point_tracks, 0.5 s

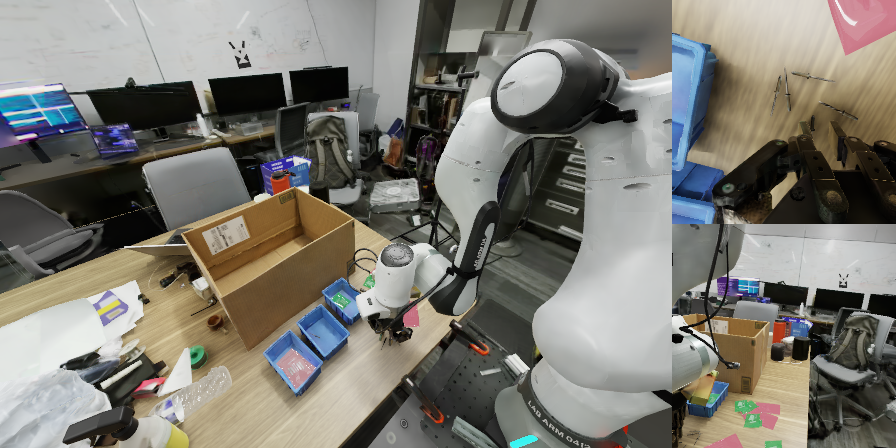R 150 341 734, 6 80 60, 85 27 -44, 20. Camera 738, -5 -81 -59
0: (388.9, 315.2, 0.662)
1: (380.0, 335.3, 0.742)
2: (392.5, 341.6, 0.725)

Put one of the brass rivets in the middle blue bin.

0: (387.7, 316.9, 0.668)
1: (378.6, 337.1, 0.748)
2: (391.2, 343.5, 0.730)
